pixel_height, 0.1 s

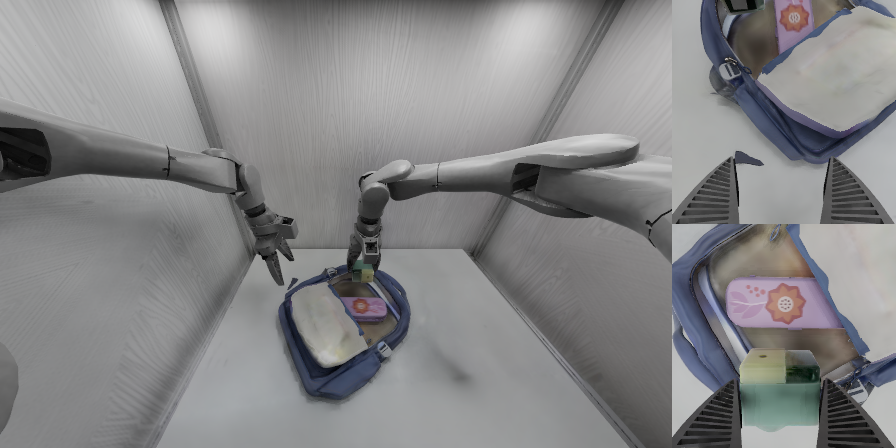R 96 524 494, 0 99 14, -100 0 0, 88. L -176 495 459, 19 98 1, -12 3 -99, 98. Base. Camera 675, 0 55 83, 100 0 0

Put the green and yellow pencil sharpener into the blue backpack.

R361269149500499500495 L286270179500500500501 B500500500
